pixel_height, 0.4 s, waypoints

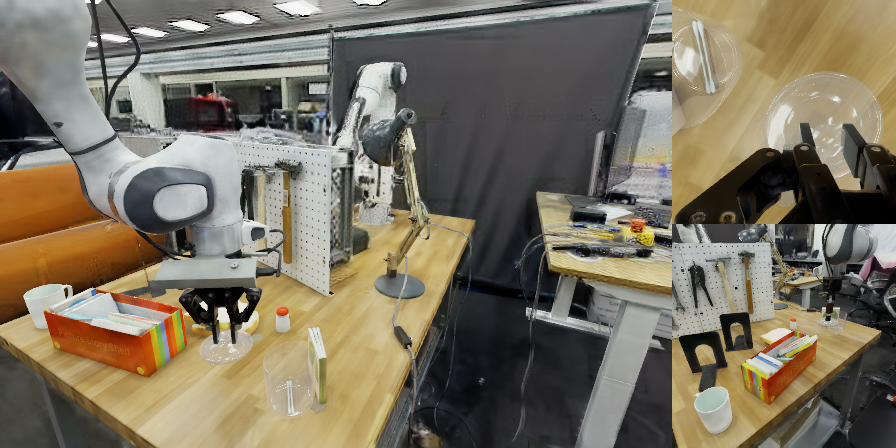R -194 371 504, -1 100 -1, -100 -1 -8, 26. Camera 486, 0 30 95, 100 -1 0

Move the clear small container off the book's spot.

R276305182501498499474
